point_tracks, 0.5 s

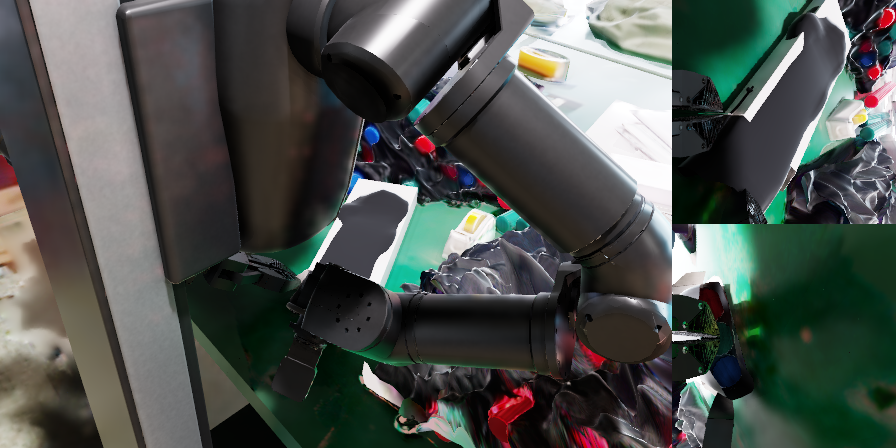R -7 127 1024, 2 13 99, -92 -39 7, 0. L -71 95 1084, 77 27 58, 40 51 -76, 1. Camera 716, 0 -82 -57
0: (329.0, 303.1, 0.905)
1: (337.1, 306.0, 1.023)
2: (325.5, 301.0, 1.024)
10: (232.9, 263.9, 1.014)
11: (296.3, 284.1, 1.076)
12: (291.9, 276.8, 1.092)

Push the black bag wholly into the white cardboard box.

0: (331.9, 293.6, 0.914)
1: (339.3, 297.6, 1.033)
2: (327.9, 292.6, 1.034)
10: (232.9, 264.0, 1.014)
11: (296.1, 283.8, 1.076)
12: (292.0, 277.0, 1.092)
